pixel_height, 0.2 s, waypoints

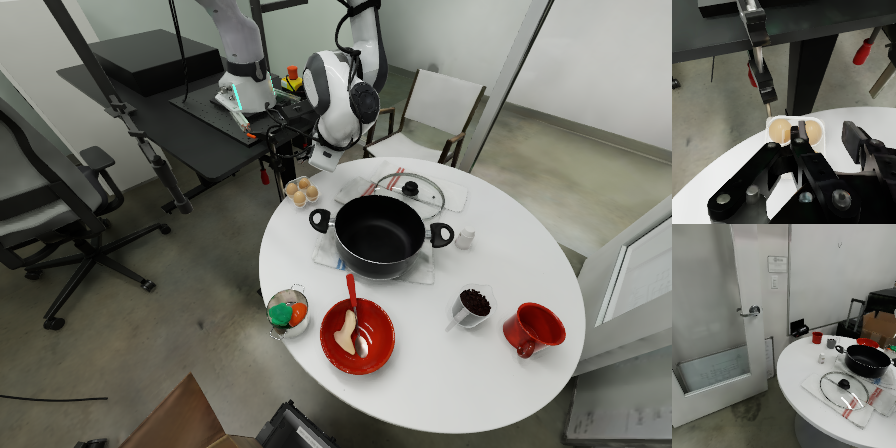R -82 453 664, -41 72 56, 80 -2 60, 34. Camera 631, 1 75 66, 100 -1 0

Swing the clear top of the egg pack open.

R309162162501503503501
